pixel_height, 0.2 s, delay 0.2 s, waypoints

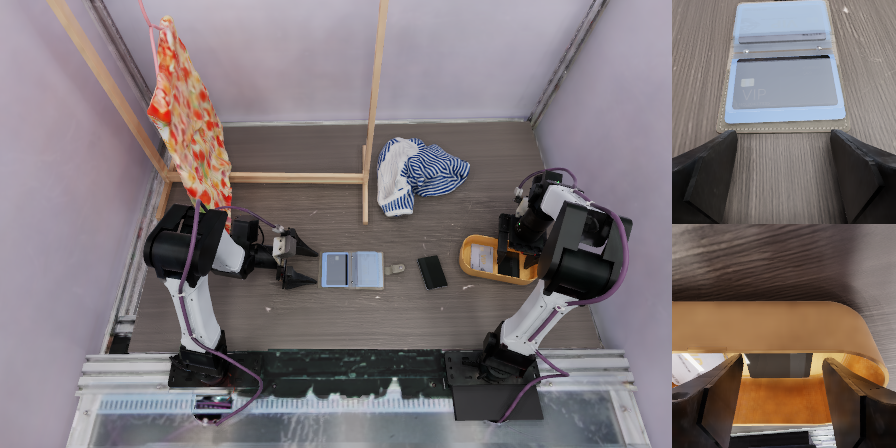R 425 942 429, 1 100 3, 98 -1 -22, 60. L -76 950 420, 98 18 -2, -2 1 -100, 71. Camera 968, -2 87 50, 100 2 0

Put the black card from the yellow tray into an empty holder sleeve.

R510265015497499501499 L313267018499500501499
